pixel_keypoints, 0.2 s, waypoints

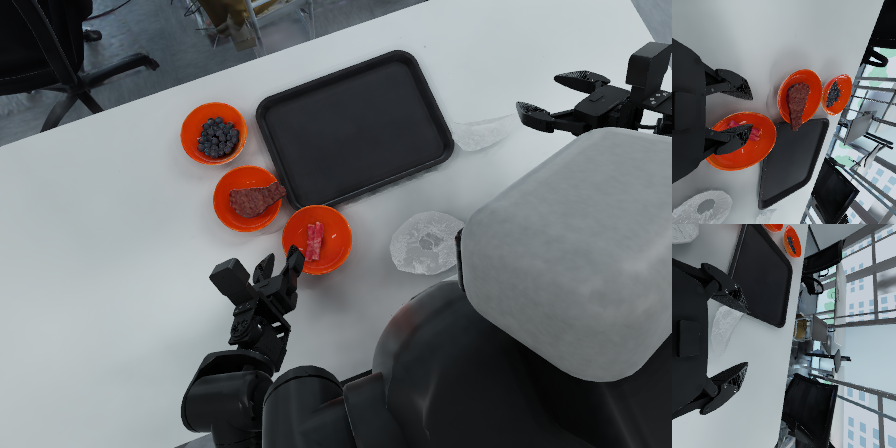R 383 -261 748, -46 -54 71, 82 -56 11, 92. L -115 62 822, 3 -54 84, 88 -38 -28, 47. Camera 884, -1 -18 -98

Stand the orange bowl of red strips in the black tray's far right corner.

L439596513460531512437547510
